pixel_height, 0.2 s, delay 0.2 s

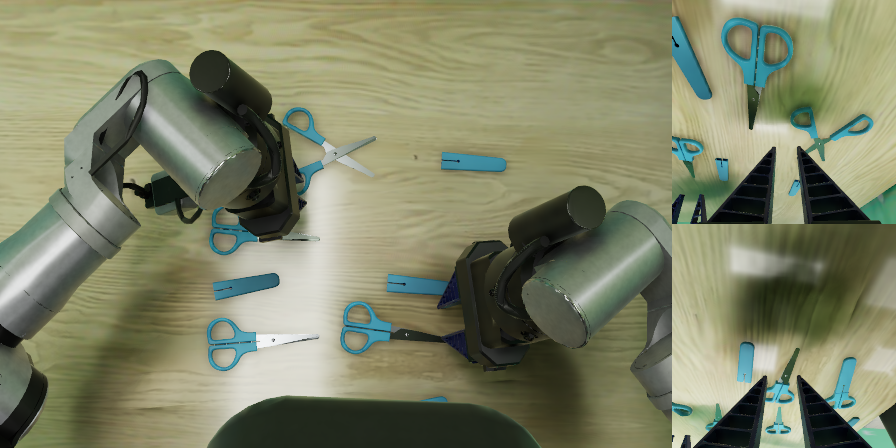R 117 1093 112, -27 96 -3, 13 1 -99, 31. L -42 1085 249, 25 97 4, -14 0 99, 23. Camera 1136, 0 98 19, 100 0 0

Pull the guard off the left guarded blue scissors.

R420405044500489498501 L303216055500490500499
